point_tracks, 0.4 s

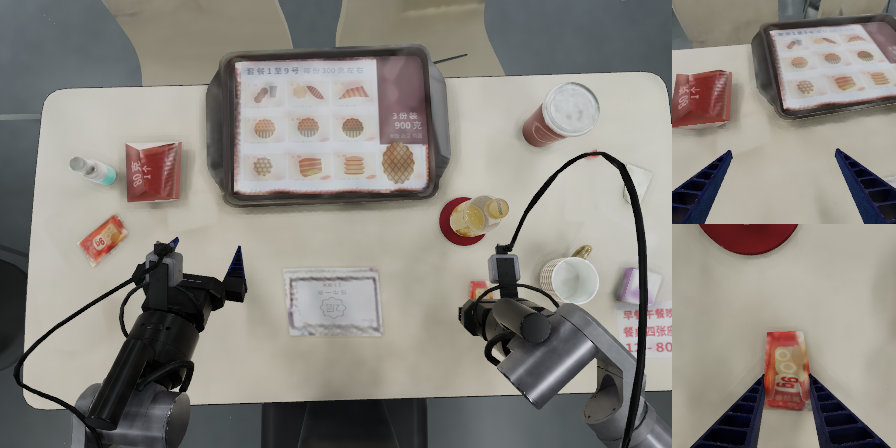R 265 149 837, 0 -9 100, 100 -1 0, 42. L -210 37 755, 14 -73 67, 99 13 -6, 103. Camera 860, 0 -10 -100
0: (507.4, 327.0, 0.717)
1: (465.8, 306.7, 0.837)
2: (500.1, 306.4, 0.837)
10: (179.8, 309.2, 0.675)
11: (243.8, 251.6, 0.752)
12: (170.0, 241.4, 0.759)

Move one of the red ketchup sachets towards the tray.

0: (513.5, 329.0, 0.688)
1: (470.7, 307.6, 0.807)
2: (503.8, 307.2, 0.807)
